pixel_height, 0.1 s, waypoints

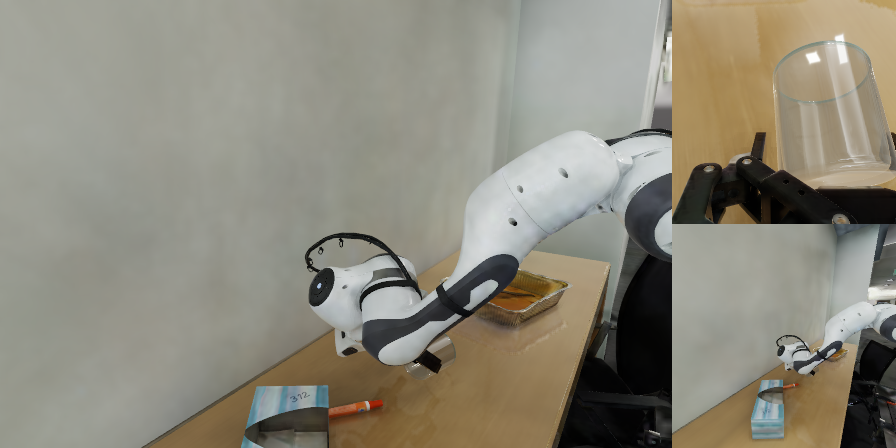R 182 484 818, 61 65 45, 60 -1 -80, 89. Camera 518, 0 23 97, 100 0 0

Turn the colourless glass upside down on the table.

R421359032501500499500
